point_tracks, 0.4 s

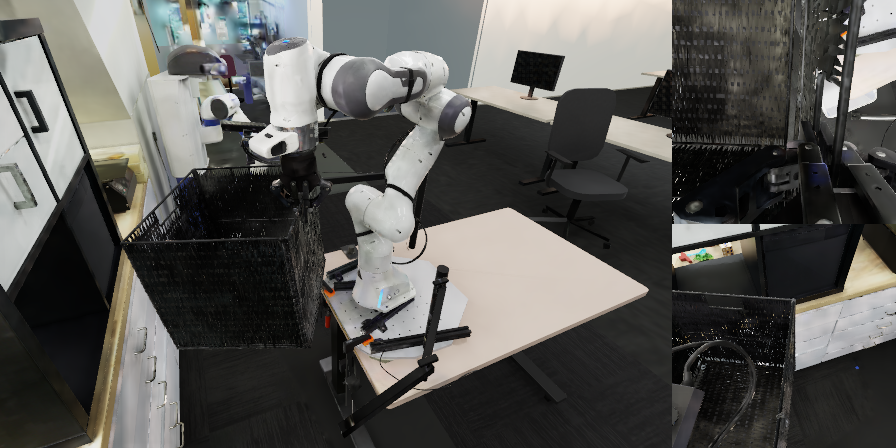R -70 -17 770, 4 82 58, 100 2 -9, 7. Camera 791, 0 -85 -53
0: (299.3, 166.8, 0.701)
1: (298.5, 216.2, 0.771)
2: (310.6, 216.4, 0.769)

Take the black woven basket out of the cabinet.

0: (360.2, 99.4, 0.619)
1: (349.6, 162.2, 0.684)
2: (359.9, 163.2, 0.682)
